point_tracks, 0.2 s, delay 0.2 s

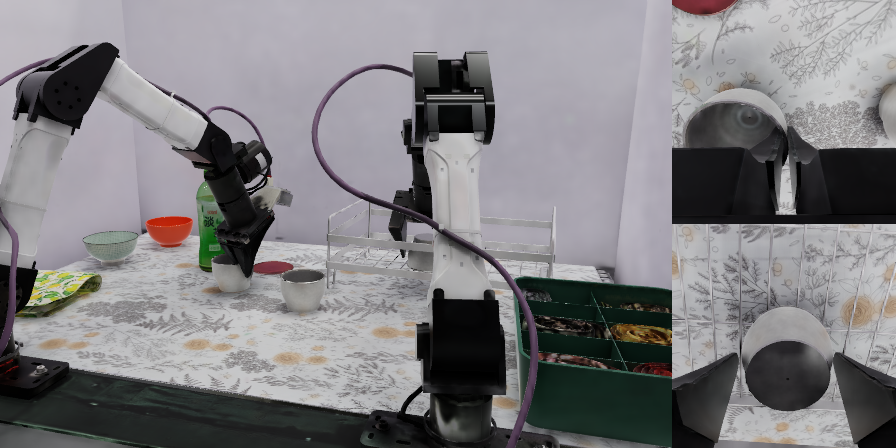R 173 49 1076, 13 74 66, 96 7 -26, 86. L -165 82 1069, 28 78 56, 79 14 -59, 4. Camera 374, 0 -97 -23
0: (426.6, 201.3, 0.997)
1: (400.0, 248.0, 1.090)
2: (456.7, 252.6, 1.062)
10: (222.7, 217.4, 1.002)
11: (252.3, 269.4, 1.062)
12: (243.1, 267.0, 1.076)

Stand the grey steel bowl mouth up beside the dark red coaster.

0: (427.0, 201.1, 0.993)
1: (411.4, 248.5, 1.082)
2: (446.3, 251.2, 1.065)
10: (223.9, 219.1, 1.004)
11: (257.9, 272.1, 1.057)
12: (239.7, 267.1, 1.085)
